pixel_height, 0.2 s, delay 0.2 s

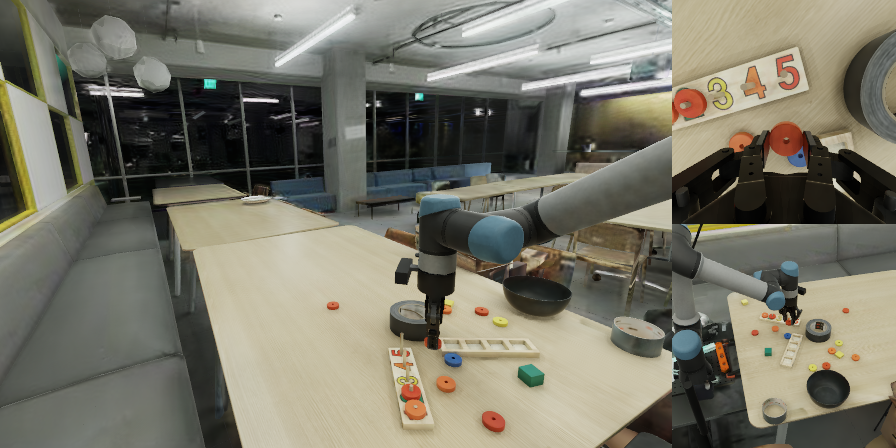R 198 406 629, 0 100 -1, 33 1 94, 34. Camera 477, -1 24 97, 100 3 0

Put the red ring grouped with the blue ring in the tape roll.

R434330084500500500467
